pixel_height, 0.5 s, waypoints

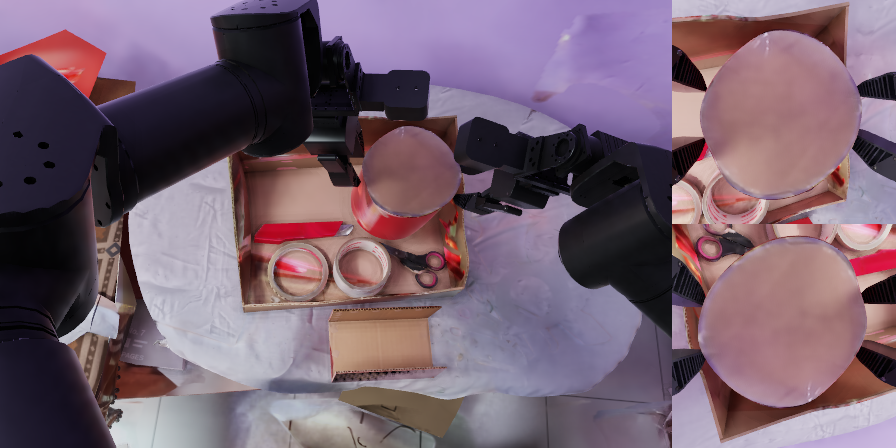R 255 716 328, -29 92 26, 18 -22 96, 35. L 92 718 350, 33 94 -5, -14 0 -99, 38. Camera 850, 9 94 34, 100 -10 0

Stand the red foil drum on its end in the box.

R457190124499498502499 L357171123500502498498
